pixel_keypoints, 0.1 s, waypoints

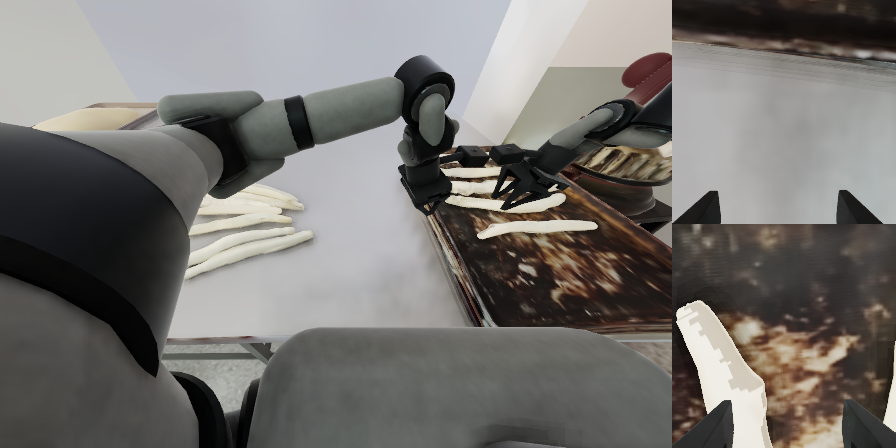R 387 -56 465, -29 66 69, 4 -71 70, 39. L 200 -44 449, 38 55 74, 14 76 -64, 42. Base. Camera 422, 0 -70 -72

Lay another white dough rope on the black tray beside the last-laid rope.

R704393504661477499646450508 L570408504581487499570455508 B500500500
